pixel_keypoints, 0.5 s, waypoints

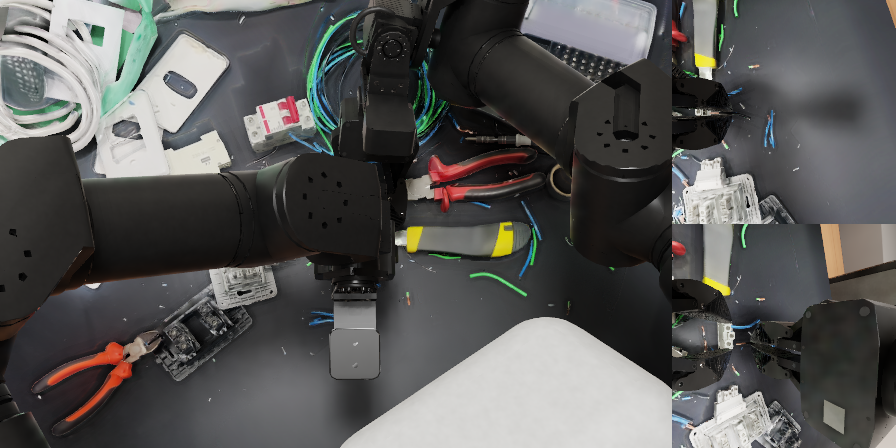R 30 13 1062, -10 83 56, -100 -7 -7, 31. L 18 55 1050, 0 21 98, -100 -1 0, 2. Camera 1077, 0 -20 -98

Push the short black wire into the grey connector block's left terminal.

R538383500546520500506515500 L519531502509559502524559502
